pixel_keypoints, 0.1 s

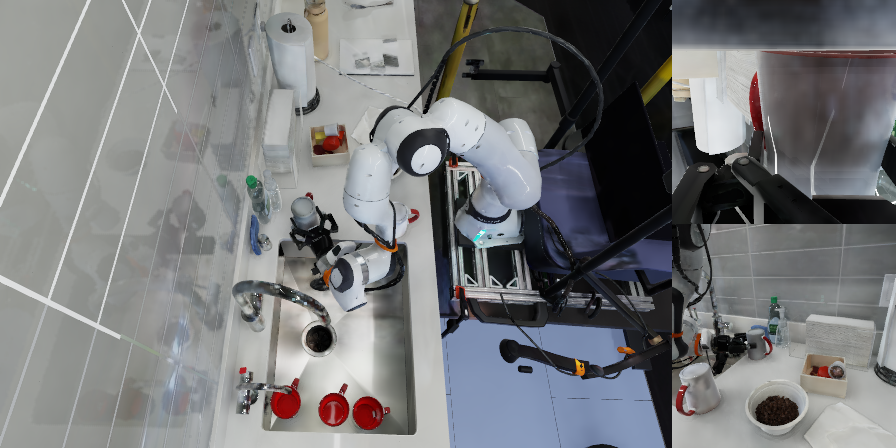R -100 -34 1355, -46 -79 41, -89 42 -20, 81. Camera 1262, 0 -45 -89

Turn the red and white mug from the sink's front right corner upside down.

R485531503479479500461490506
